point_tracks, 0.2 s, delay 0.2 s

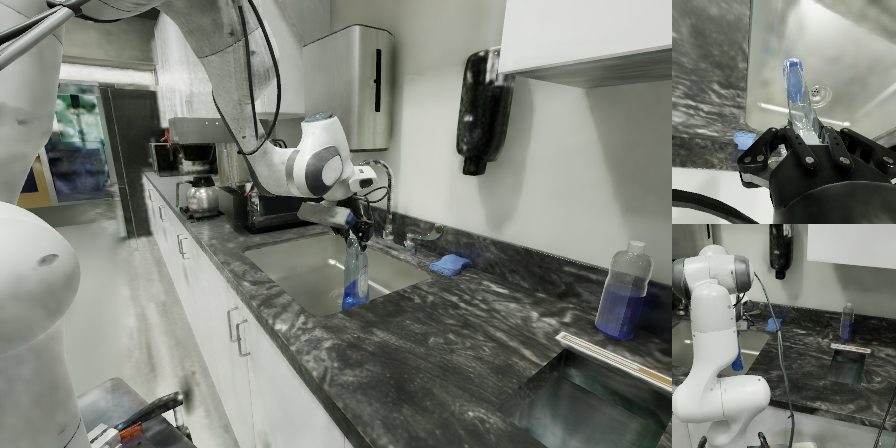R 54 56 831, 26 78 56, -78 -17 60, 41. Camera 372, 0 -96 -27
0: (345.4, 208.2, 0.763)
1: (366.1, 247.6, 0.813)
2: (347.1, 242.8, 0.849)

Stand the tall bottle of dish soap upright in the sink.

0: (345.6, 218.4, 0.770)
1: (359.7, 254.9, 0.832)
2: (353.4, 253.1, 0.844)
